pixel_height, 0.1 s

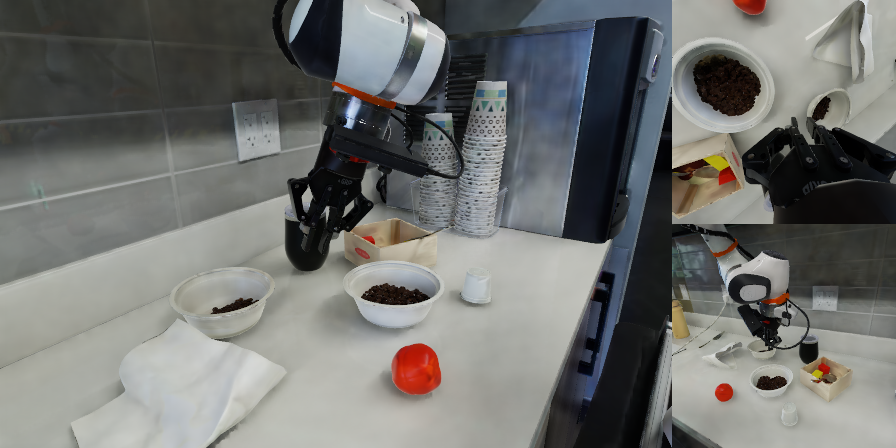R -40 222 570, -34 93 -9, -88 -35 -32, 20. Camera 339, -1 32 95, 100 4 0

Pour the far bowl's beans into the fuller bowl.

R297253101499503502499
